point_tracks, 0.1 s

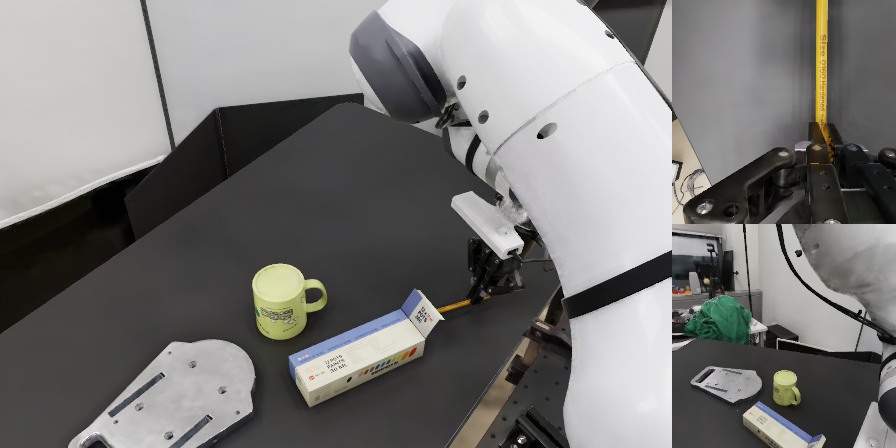R 239 124 1090, -33 80 51, -43 -60 67, 7. Camera 851, 0 -74 -67
0: (508.2, 241.3, 1.029)
1: (480.4, 301.6, 1.081)
2: (471.3, 290.9, 1.099)

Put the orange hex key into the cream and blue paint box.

0: (489.4, 249.8, 1.014)
1: (461.8, 309.1, 1.069)
2: (455.0, 300.8, 1.083)
